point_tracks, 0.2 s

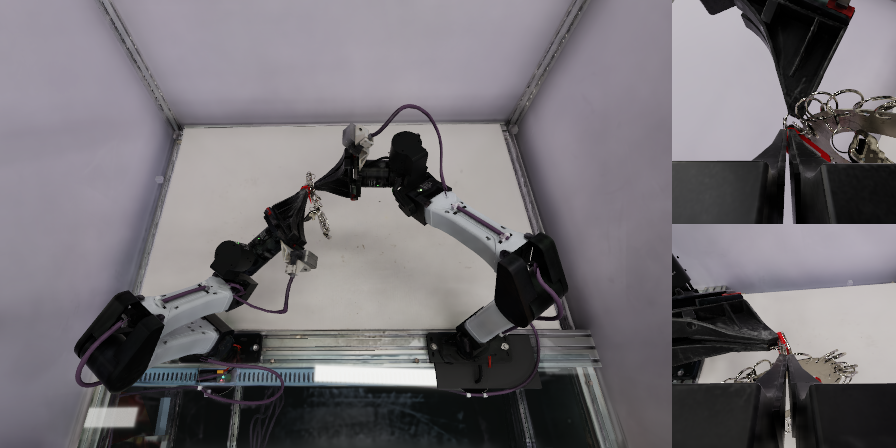R -36 -87 789, -100 -1 4, 3 -85 52, 2. L -69 -59 787, 75 -66 -8, 48 45 76, 2. Camera 951, -1 -49 -87
0: (375.1, 184.2, 0.784)
1: (319.0, 187.9, 0.783)
2: (319.6, 179.8, 0.794)
10: (263.0, 233.2, 0.797)
11: (306.5, 199.3, 0.795)
12: (300.9, 194.1, 0.779)

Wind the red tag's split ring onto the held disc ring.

0: (376.9, 180.9, 0.782)
1: (320.7, 182.2, 0.784)
2: (321.6, 174.8, 0.795)
10: (262.8, 233.4, 0.795)
11: (306.8, 200.1, 0.790)
12: (301.8, 195.5, 0.775)
